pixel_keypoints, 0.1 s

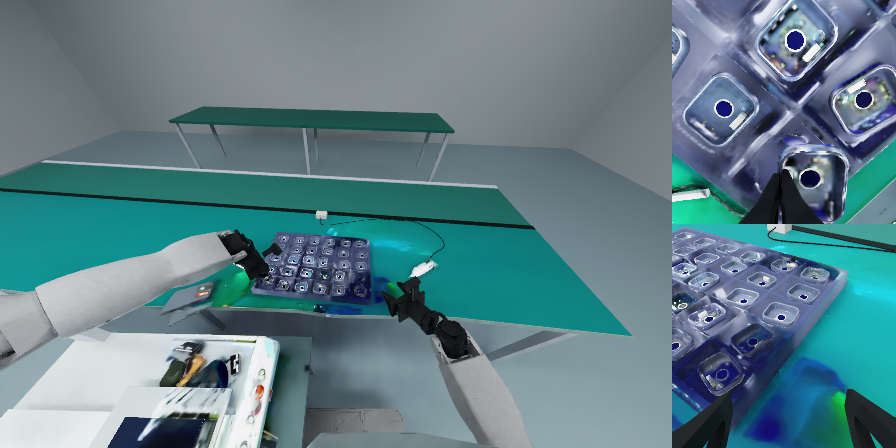R 192 225 645, -44 -30 85, 88 -31 35, 66. L -274 197 723, 15 64 75, 61 54 -58, 2. Base. Camera 707, 0 -72 -70

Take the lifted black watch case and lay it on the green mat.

R581632505541608495562588506 L415552491430576499429573489 B500500500
